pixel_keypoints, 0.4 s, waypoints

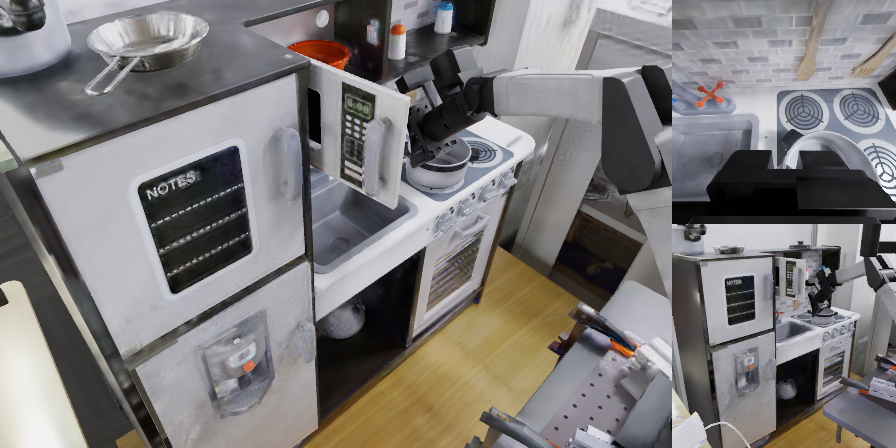R 156 -117 962, -44 18 88, 78 -41 48, 4. Camera 596, 0 -75 -66

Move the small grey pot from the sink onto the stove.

R620380502576411503582406500
